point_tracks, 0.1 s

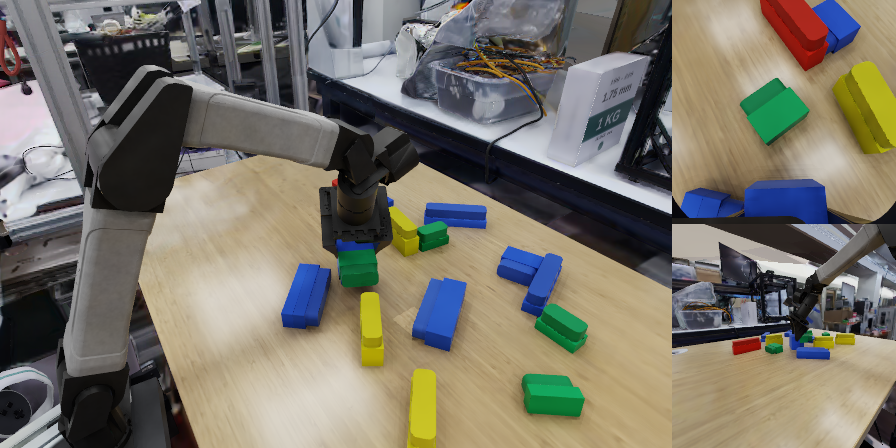R 33 50 738, 0 36 93, 100 -6 3, 60. Camera 514, -5 -83 -55
0: (358.5, 228.5, 0.626)
1: (332.2, 253.9, 0.737)
2: (377.7, 250.9, 0.739)

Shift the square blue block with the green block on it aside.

0: (358.5, 226.8, 0.624)
1: (344.0, 251.6, 0.736)
2: (366.0, 250.1, 0.737)
